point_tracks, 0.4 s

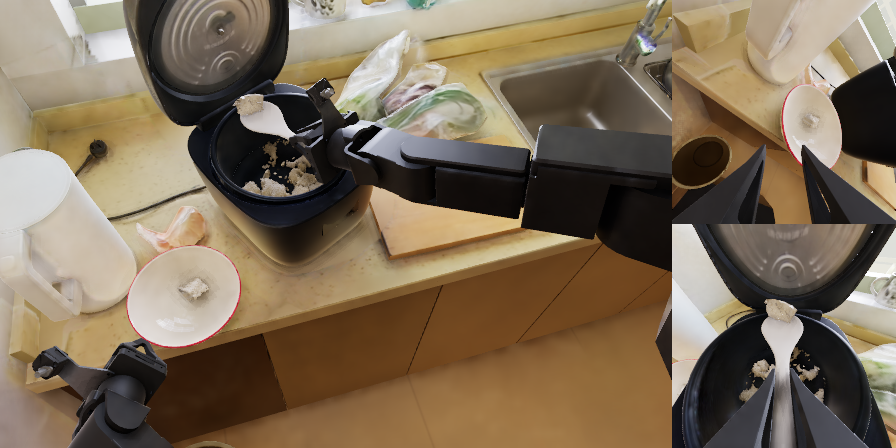R -57 -134 762, -71 -26 65, 64 -63 45, 16. L -285 188 682, -21 -28 94, 60 -80 -10, 40. Camera 773, 0 -56 -83
0: (355.7, 151.2, 0.683)
1: (291.9, 145.1, 0.754)
2: (307.1, 132.7, 0.770)
10: (116.0, 411.0, 0.570)
11: (146.4, 340.3, 0.679)
12: (122.9, 373.0, 0.685)

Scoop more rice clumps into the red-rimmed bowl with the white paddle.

0: (348.8, 175.6, 0.659)
1: (281.6, 166.9, 0.724)
2: (289.6, 158.7, 0.734)
10: (116.2, 410.9, 0.570)
11: (146.7, 340.2, 0.680)
12: (123.2, 373.0, 0.686)
